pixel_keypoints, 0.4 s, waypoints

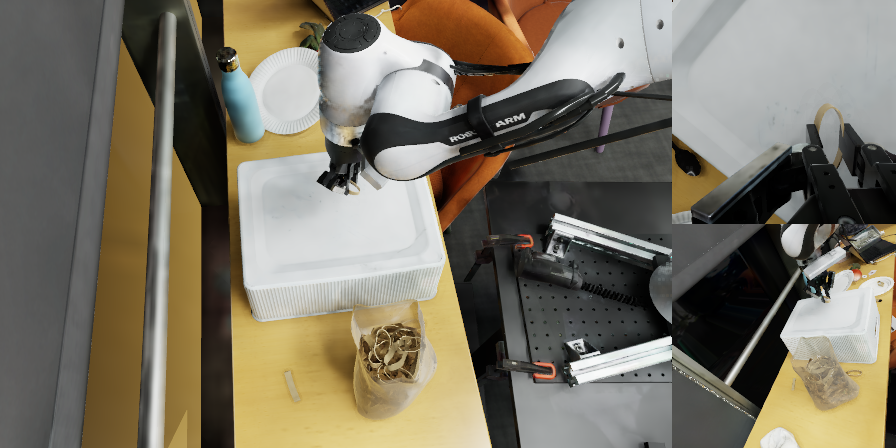R 20 -72 925, 0 46 89, -59 72 -37, 21. Camera 1009, 0 -45 -89

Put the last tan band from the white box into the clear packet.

R535489351536542361532558366
